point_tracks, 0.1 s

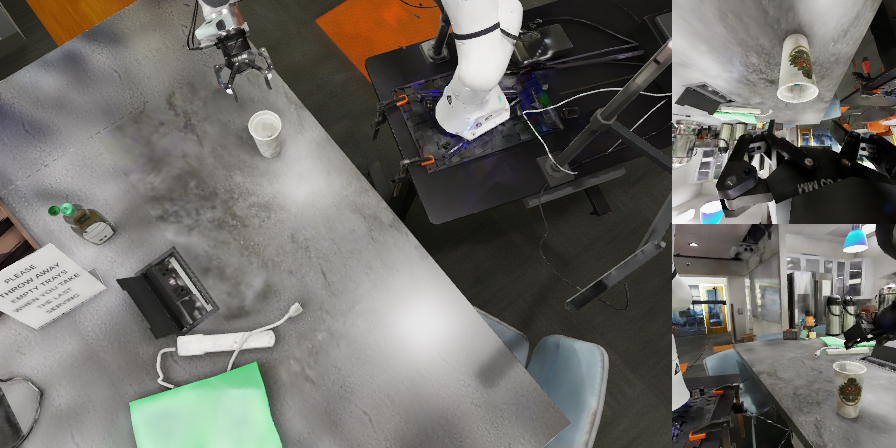R -216 -337 1366, 31 87 37, 92 -38 13, 88. Camera 1429, 1 -30 -95
0: (236.6, 50.4, 1.321)
1: (234.8, 103.1, 1.359)
2: (273.1, 88.8, 1.373)

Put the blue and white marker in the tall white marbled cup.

0: (236.9, 50.0, 1.319)
1: (234.9, 102.8, 1.357)
2: (273.4, 88.5, 1.371)
